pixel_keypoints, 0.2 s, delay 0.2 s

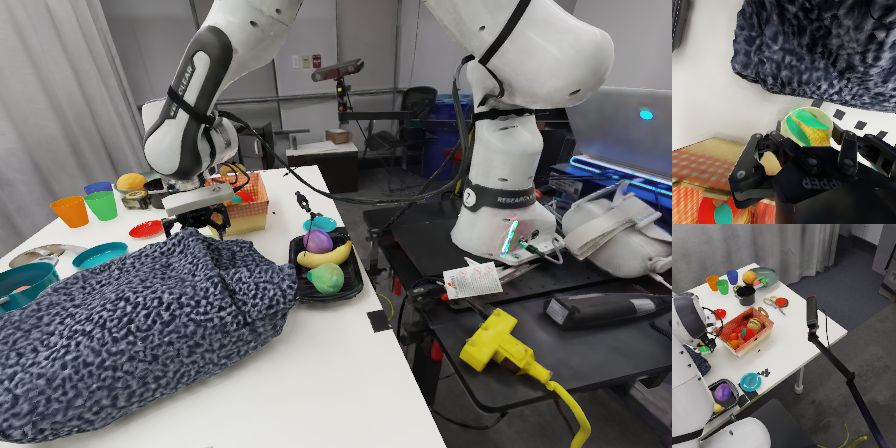R -328 62 735, 4 88 48, -81 30 -50, 81. Camera 418, -3 -88 -48

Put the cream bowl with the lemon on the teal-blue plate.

R351413437378481430352492456
